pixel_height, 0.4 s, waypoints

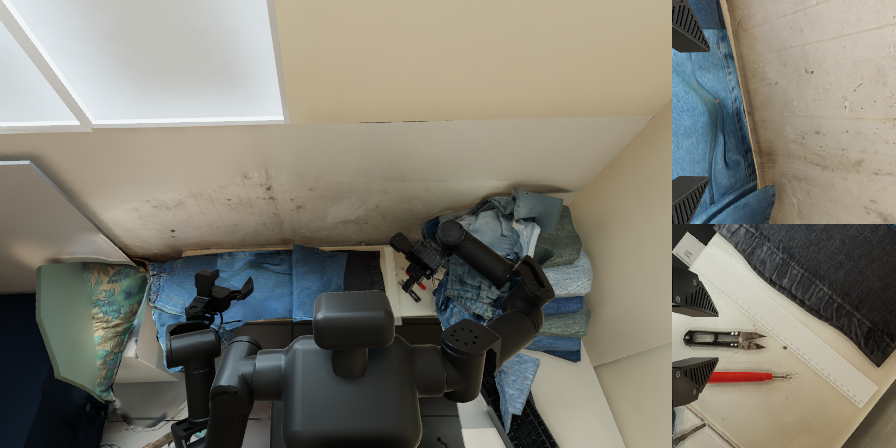R 283 1185 494, 0 100 0, 76 0 65, 41. L -325 1109 501, 18 57 81, 98 -1 -21, 108. Camera 1251, 1 84 53, 100 -1 0

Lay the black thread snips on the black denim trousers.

R411290013499502500495
